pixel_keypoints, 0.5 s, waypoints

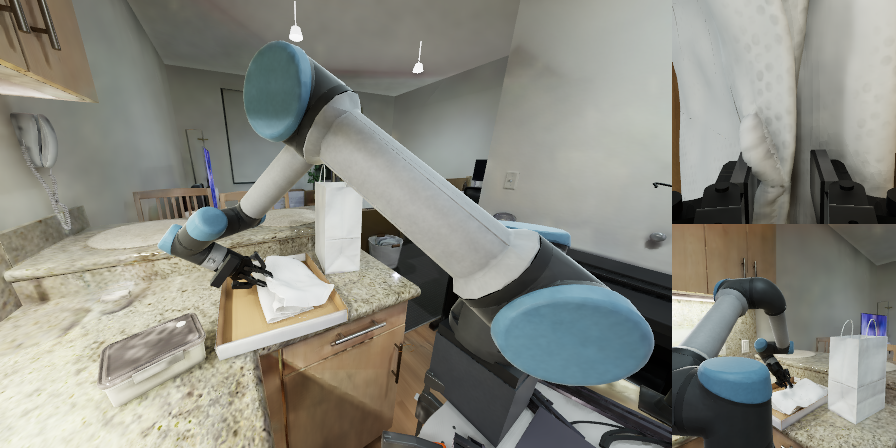R -236 183 710, 68 51 53, -57 82 -6, 24. Camera 323, 1 -96 -29

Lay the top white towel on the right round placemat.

R396557490432575490428583492
